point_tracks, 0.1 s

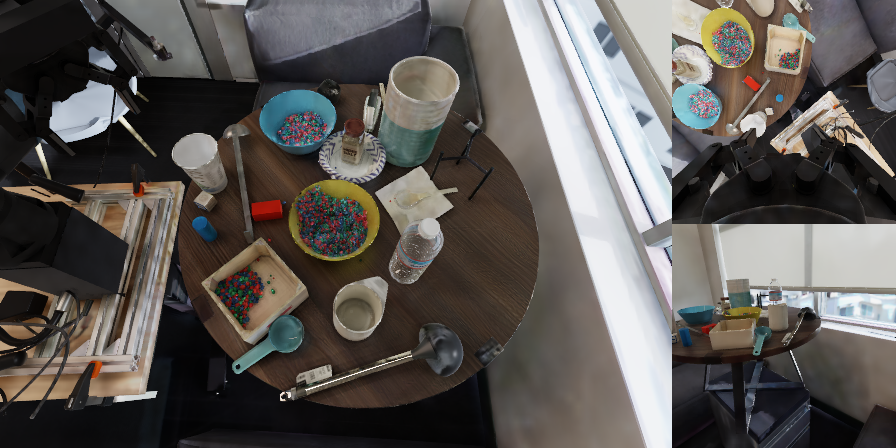R -299 -124 405, 0 47 88, -64 68 -36, 84. Camera 607, 0 -45 -89
0: (17.5, 31.5, 0.299)
1: (136.4, 104.2, 0.423)
2: (62.1, 150.9, 0.386)

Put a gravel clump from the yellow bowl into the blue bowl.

0: (98.1, 62.9, 0.340)
1: (184.1, 133.2, 0.454)
2: (126.0, 164.6, 0.423)
